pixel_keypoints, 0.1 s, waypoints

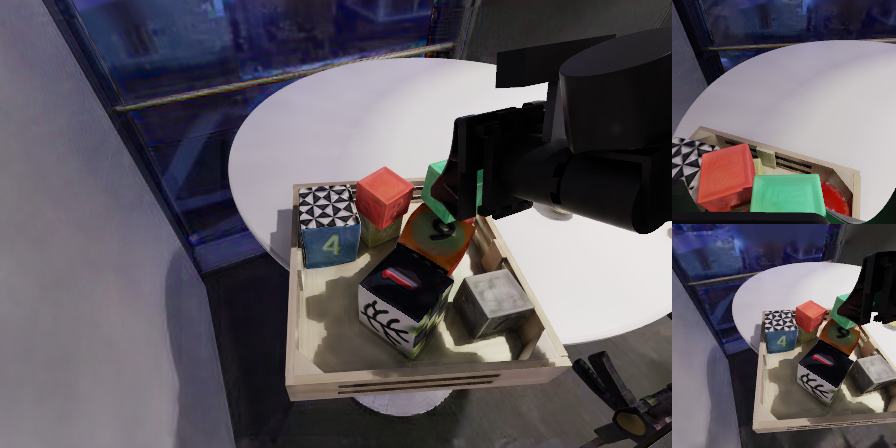R 147 -43 392, -36 -33 87, 92 -27 28, 51. Camera 380, -2 -69 -73

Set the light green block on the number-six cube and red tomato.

R702497535596458531635441521
